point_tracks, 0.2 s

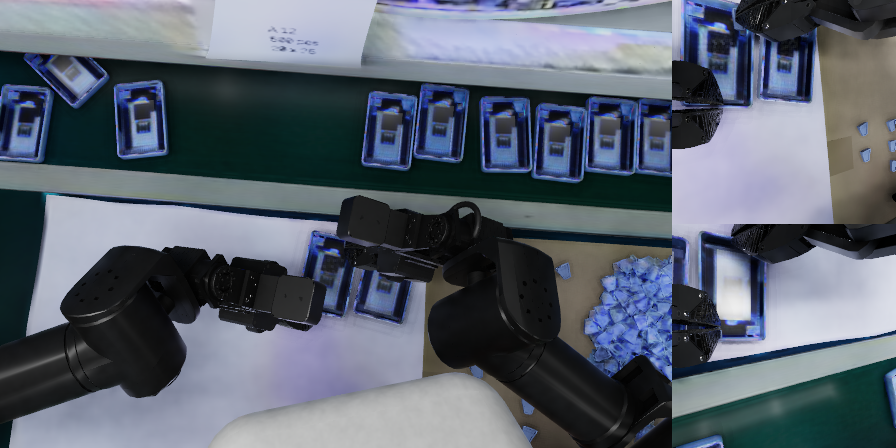R 21 33 939, -49 5 87, 20 -97 17, 0. L -28 120 924, 52 26 81, -21 96 -17, 2. Camera 953, 0 -17 -98
0: (400.8, 246.4, 0.835)
1: (349.9, 254.8, 0.937)
2: (352.8, 240.9, 0.941)
10: (262.4, 296.2, 0.826)
11: (313.9, 319.0, 0.922)
12: (317.3, 303.5, 0.926)

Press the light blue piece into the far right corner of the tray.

0: (400.7, 246.2, 0.834)
1: (350.0, 254.8, 0.937)
2: (352.8, 240.9, 0.940)
10: (262.3, 296.0, 0.826)
11: (314.0, 318.4, 0.922)
12: (317.1, 304.1, 0.925)
